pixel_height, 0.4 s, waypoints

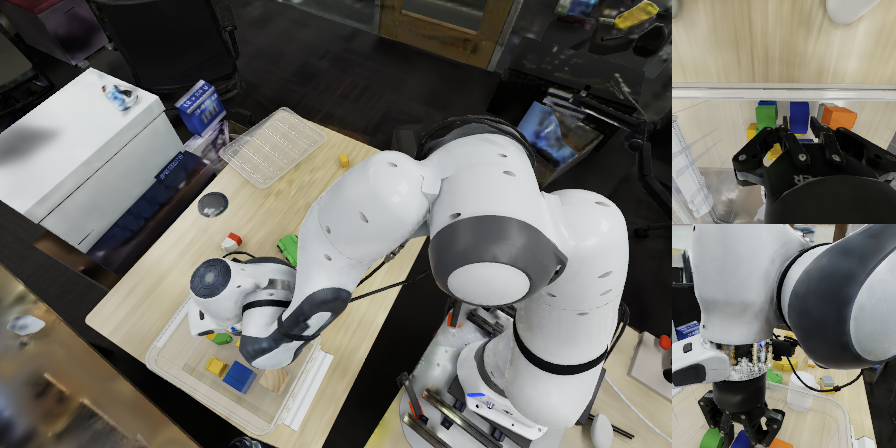R -200 879 215, 0 100 0, 89 0 -46, 44. Camera 939, 0 86 51, 100 0 0

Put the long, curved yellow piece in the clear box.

R252321136500500500501
